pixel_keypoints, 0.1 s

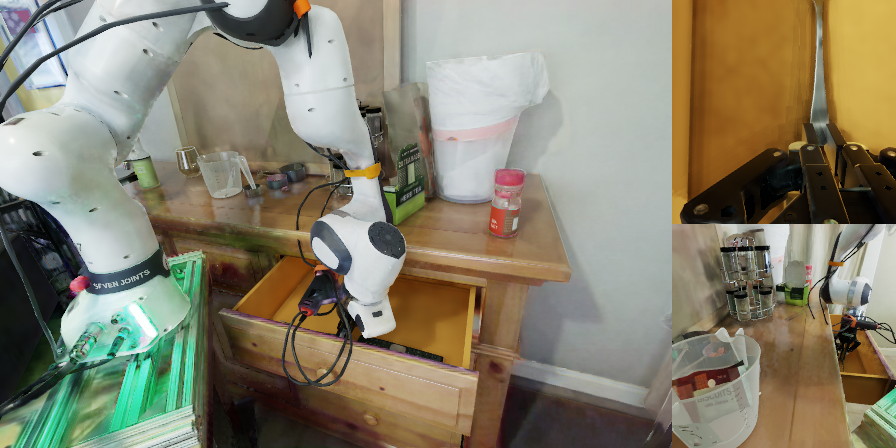R 12 265 767, -20 70 68, 37 -59 72, 11. Camera 360, -10 -89 -45

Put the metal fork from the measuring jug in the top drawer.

R517627500504673504507662496
